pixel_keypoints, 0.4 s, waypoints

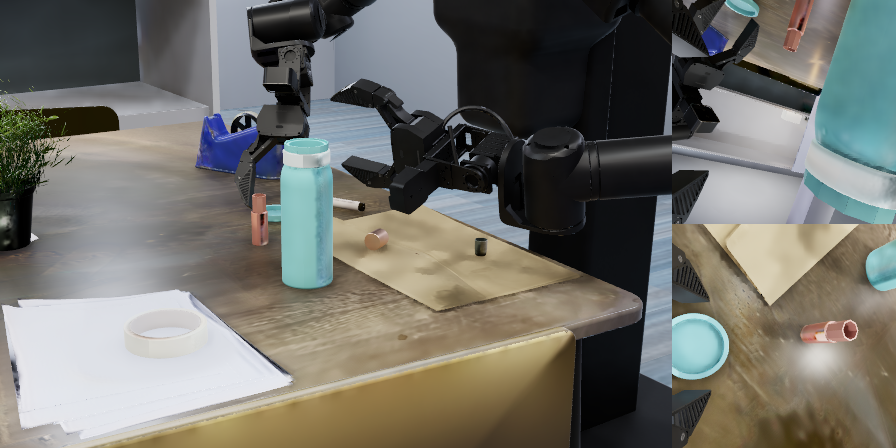R -102 -24 1581, -9 98 -18, -98 -6 17, 84. L -1 -140 1377, -79 -23 57, -15 -83 -54, 102. Camera 462, 0 -95 -30

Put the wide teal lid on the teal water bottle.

R446377499458482501421479496 L567379500493302501505408499
